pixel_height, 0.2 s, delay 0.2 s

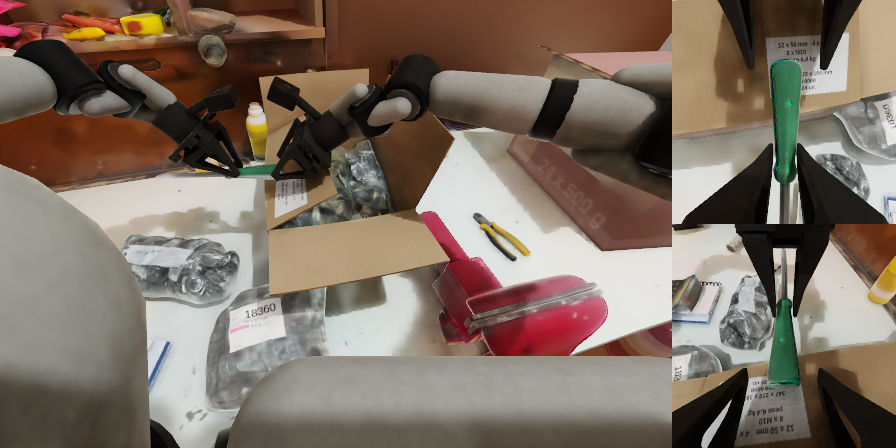R -101 280 425, -81 58 0, 0 -1 100, 61. L -188 290 427, 61 79 0, 1 0 -100, 21. Base. Camera 517, 0 72 70, 100 0 0

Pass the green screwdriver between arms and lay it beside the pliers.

R278168229500500500501 L235168227500500500479 B500500500
